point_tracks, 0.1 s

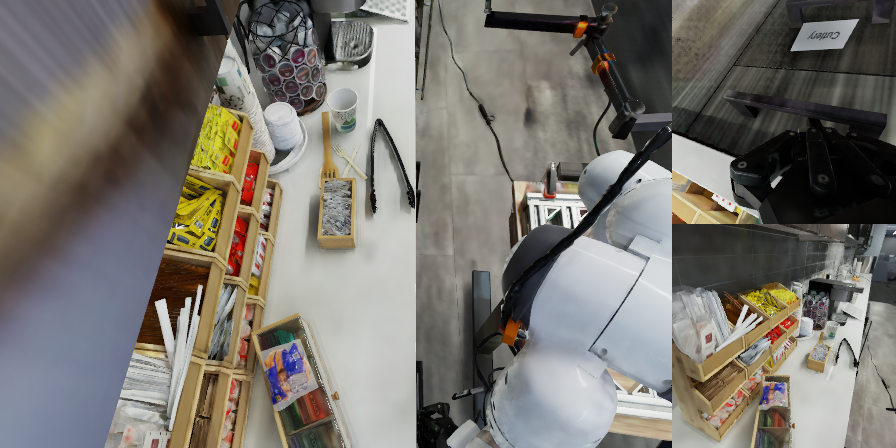R 181 435 915, -44 -11 89, -32 95 -4, 0. Camera 932, -12 -45 -88
0: (450.7, 444.4, 0.808)
1: (415.9, 408.7, 0.915)
2: (413.2, 417.1, 0.914)

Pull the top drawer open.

0: (466.3, 444.6, 0.799)
1: (435.0, 408.7, 0.913)
2: (432.7, 417.2, 0.912)
